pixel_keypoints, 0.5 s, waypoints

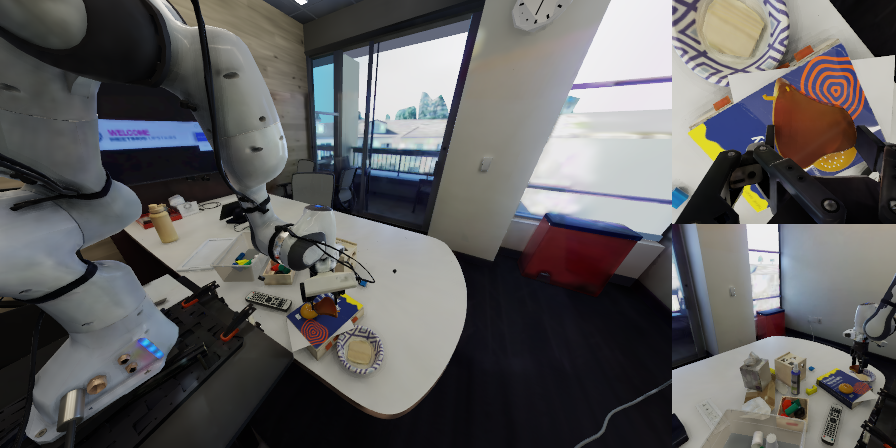R -39 268 623, 2 90 43, -97 12 -21, 73. Camera 660, -1 -90 -44

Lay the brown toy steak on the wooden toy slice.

R513602426521641429504648441
